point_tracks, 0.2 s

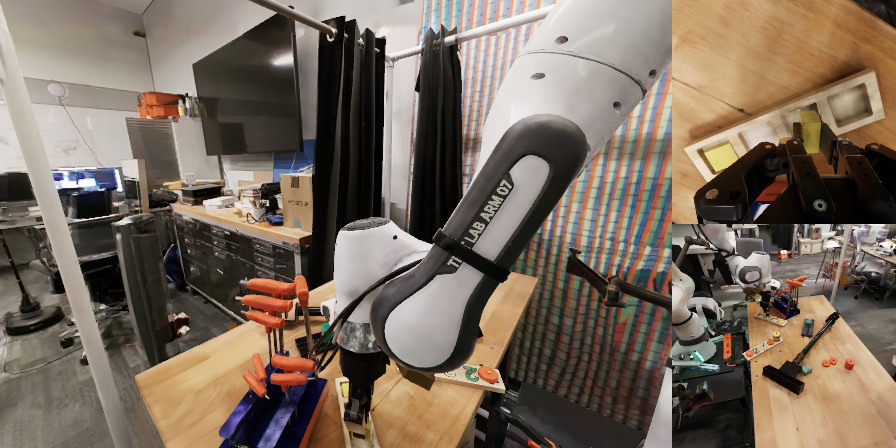R 42 331 450, 3 97 23, -28 23 -93, 16. Camera 474, -2 -97 -24
0: (361.3, 361.9, 0.422)
1: (363.5, 414.4, 0.466)
2: (359.4, 434.1, 0.433)

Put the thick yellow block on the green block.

0: (359.9, 324.4, 0.444)
1: (362.3, 381.4, 0.481)
2: (358.2, 389.9, 0.464)
